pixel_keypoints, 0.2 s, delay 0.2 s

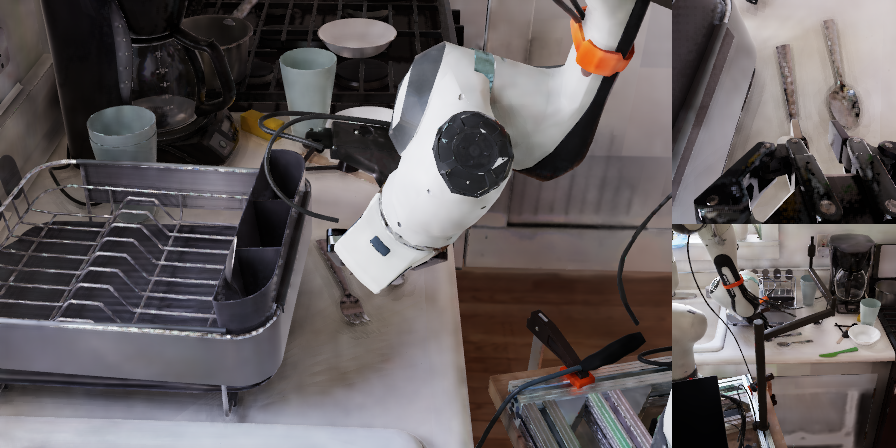R 38 48 1040, -22 31 93, 98 7 20, 30. Camera 669, 0 -84 -55

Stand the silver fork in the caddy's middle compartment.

R560527509503570503544570508
